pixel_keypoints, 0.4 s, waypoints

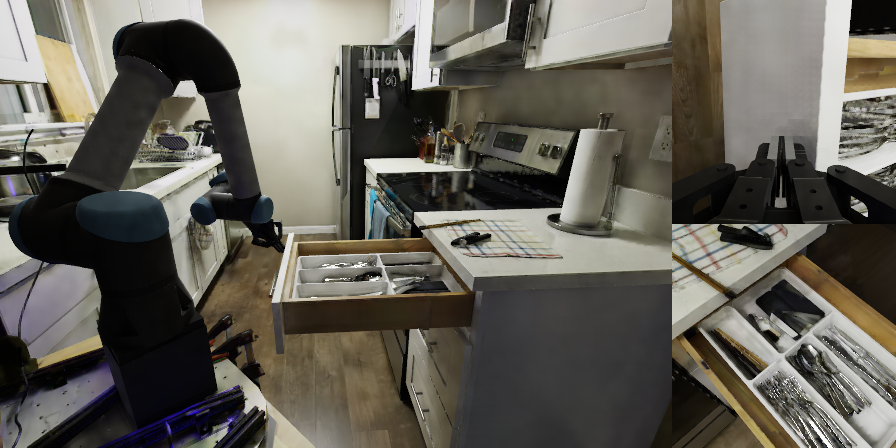R -187 78 1093, 58 75 31, 81 -56 -15, 1. Camera 373, -1 -94 -34

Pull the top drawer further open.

R427495502449536501452533503
